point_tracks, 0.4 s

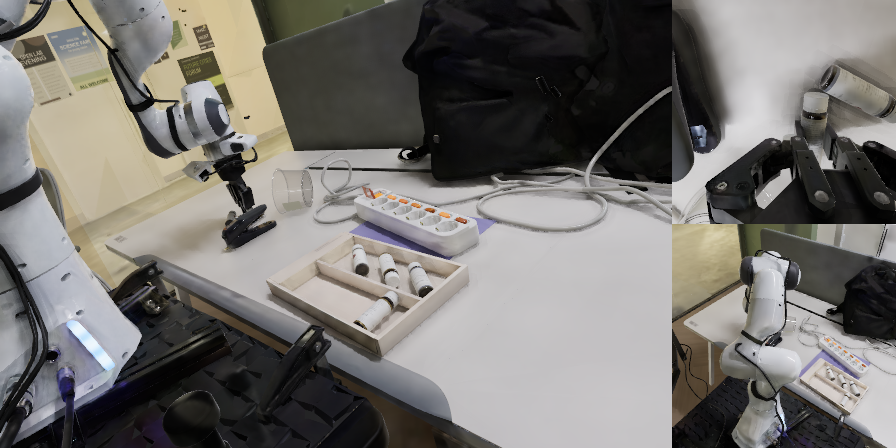R -226 -23 1164, 29 88 39, -50 -21 84, 24. Camera 373, -29 -88 -38
0: (232.3, 173.1, 1.117)
1: (252.4, 216.9, 1.146)
2: (246.8, 213.7, 1.182)

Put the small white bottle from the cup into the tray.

0: (229.5, 167.8, 1.110)
1: (248.1, 211.3, 1.148)
2: (245.5, 209.9, 1.165)
